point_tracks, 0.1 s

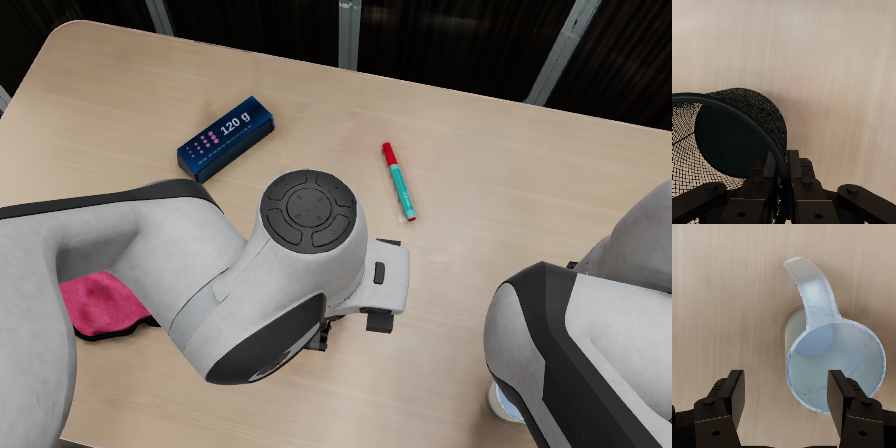R 253 139 658, -1 46 89, -15 88 -46, 47. L -15 105 714, 1 35 94, -13 93 -35, 5. Camera 822, 0 -42 -91
0: (599.4, 310.8, 0.551)
1: (555.1, 317.0, 0.673)
2: (556.3, 373.5, 0.643)
10: (320.4, 283.7, 0.601)
11: (322.7, 318.0, 0.709)
12: (325.4, 298.6, 0.718)

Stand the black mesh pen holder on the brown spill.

0: (599.1, 310.6, 0.552)
1: (555.1, 317.1, 0.673)
2: (556.2, 373.4, 0.643)
10: (315.1, 332.0, 0.586)
11: (318.5, 357.3, 0.695)
12: (320.8, 340.7, 0.702)
